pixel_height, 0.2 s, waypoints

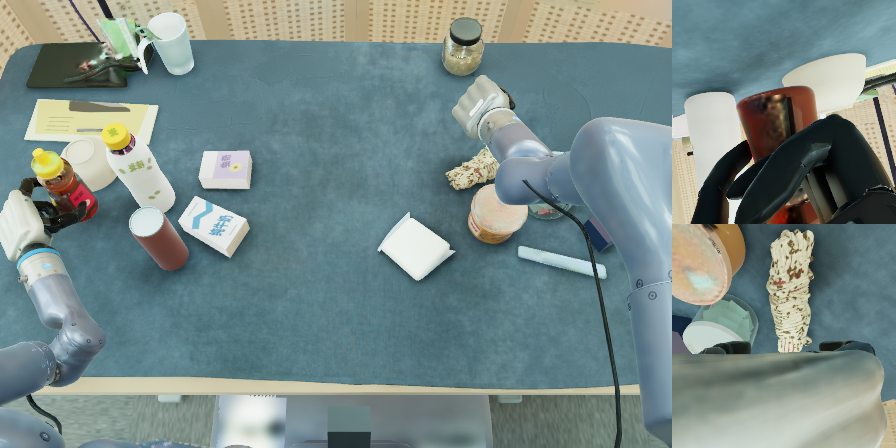R 254 765 550, 39 92 2, -48 19 85, 64, tips -16 84 130, -24 138 143, -35 75 101, -46 77 80, -64 76 77. L -479 789 450, 39 41 82, -84 -21 50, 59, tips 4 86 130, 17 136 147, 28 73 101, 37 82 77, 52 86 66. Camera 872, -2 90 44, 100 2 0

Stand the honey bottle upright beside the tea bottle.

R493134107500500500506t500500500i500499500 L072200069502500499456t500500500m500500500
